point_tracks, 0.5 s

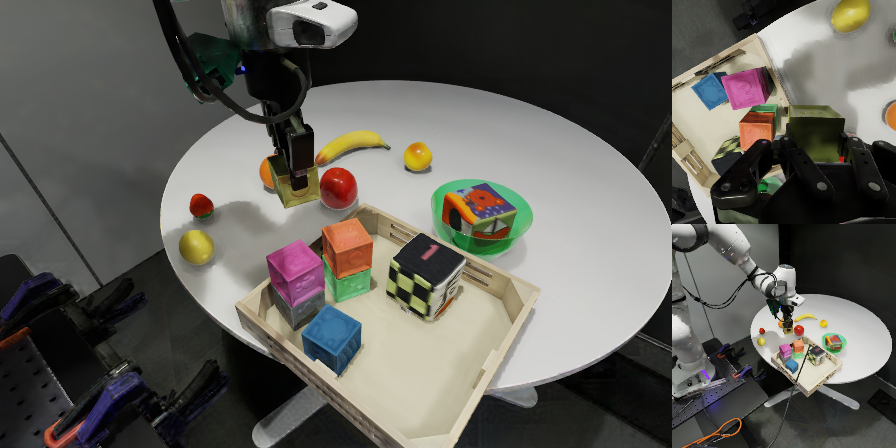R -59 -69 515, 5 76 65, -40 -58 71, 48. Camera 461, -2 -75 -66
0: (279.3, 85.0, 0.437)
1: (301.0, 185.8, 0.491)
2: (285.0, 161.2, 0.540)

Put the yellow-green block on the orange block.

0: (320.3, 79.8, 0.395)
1: (329.3, 181.7, 0.465)
2: (320.7, 170.1, 0.485)
